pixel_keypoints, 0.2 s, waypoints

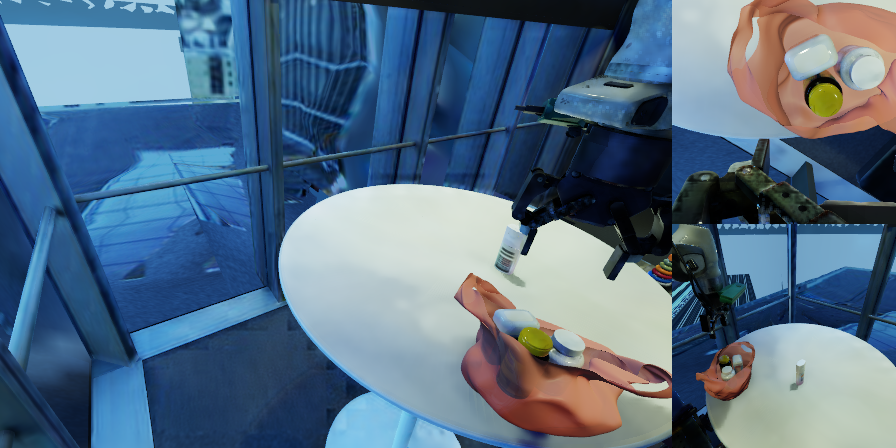R 278 49 399, -9 87 48, 90 28 -33, 87. Camera 459, 6 -87 -50

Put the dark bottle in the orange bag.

R785419495686538505792579493
